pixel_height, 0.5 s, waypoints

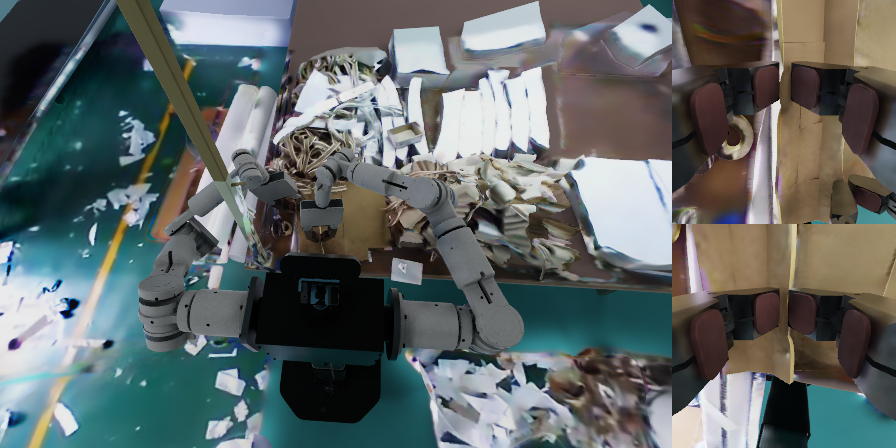R -76 1342 635, -8 100 -1, 99 8 8, 13. L -179 1347 785, 30 95 11, 95 -31 6, 14. Camera 1393, 0 88 47, 100 0 0

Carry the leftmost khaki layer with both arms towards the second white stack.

R319238056500500500499 L297208052500500500499
